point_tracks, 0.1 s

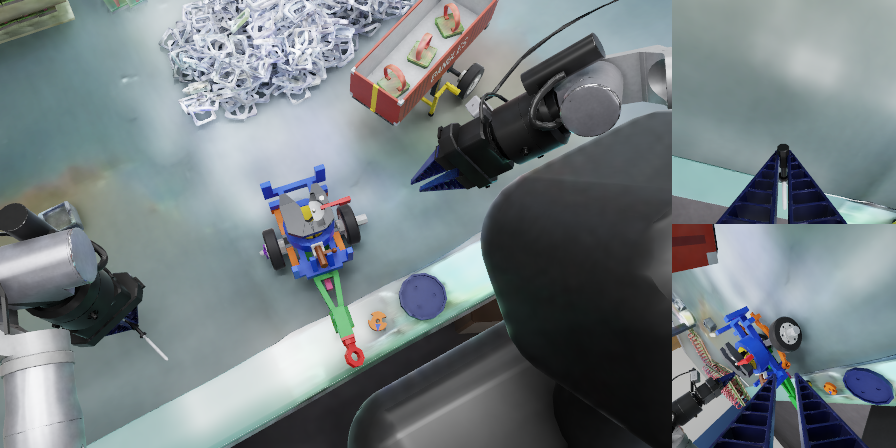R 137 -67 839, -67 29 69, 71 50 49, 20. L -334 160 836, 1 36 93, 67 -70 26, 10. Camera 918, 0 -35 -94
0: (484.2, 155.2, 0.756)
1: (412.3, 176.2, 0.829)
2: (428.0, 189.6, 0.848)
10: (98.1, 307.3, 0.724)
11: (137.6, 315.8, 0.840)
12: (123.2, 329.7, 0.832)

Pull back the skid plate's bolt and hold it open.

0: (484.0, 154.7, 0.758)
1: (414.1, 172.4, 0.836)
2: (426.9, 192.8, 0.844)
10: (115.2, 291.1, 0.722)
11: (149.8, 303.3, 0.837)
12: (141.8, 313.7, 0.831)
